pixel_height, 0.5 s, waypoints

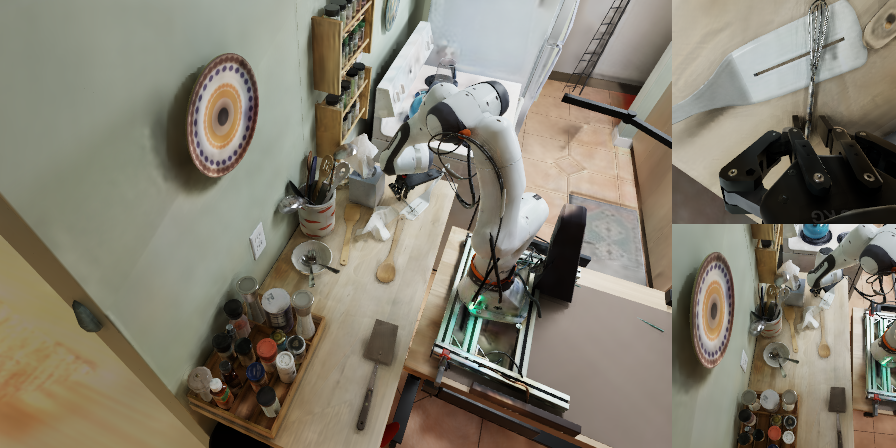R 279 1180 1192, 1 100 0, -90 1 -44, 28. Camera 1193, 0 75 66, 100 0 0

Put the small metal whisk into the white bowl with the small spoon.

R402197012500500501472
